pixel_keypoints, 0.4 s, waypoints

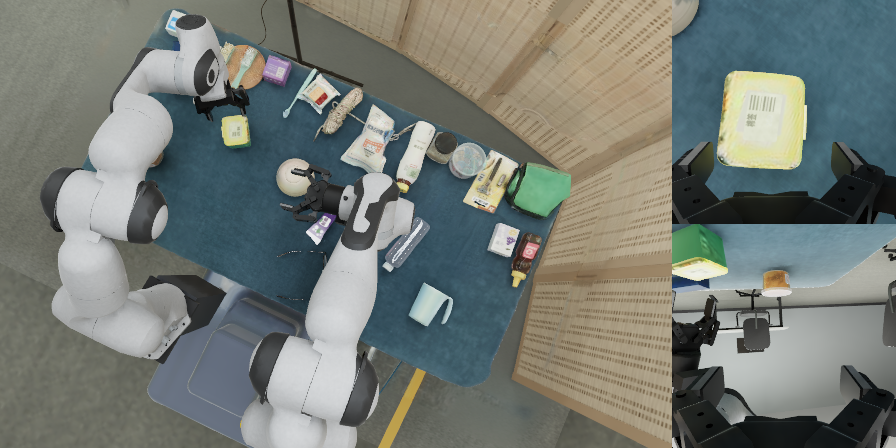R -123 -92 1189, -93 -24 28, -29 94 -16, 85. L -316 -315 1336, 4 44 90, -98 18 -5, 85. Camera 1405, 0 -11 -99

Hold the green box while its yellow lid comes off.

R480429554442380518430437523 L384283516377332515413326512
